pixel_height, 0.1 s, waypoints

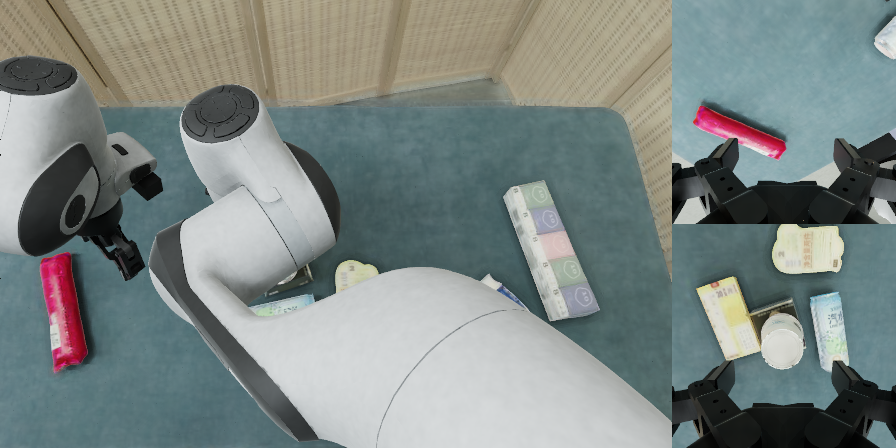R -90 660 227, 1 100 -1, 2 -1 -100, 85. L -323 646 194, -19 96 -22, 76 0 -64, 85. Camera 870, 2 93 35, 100 -2 0

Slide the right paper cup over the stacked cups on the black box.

R270237212501500501501 L109254224500499501501
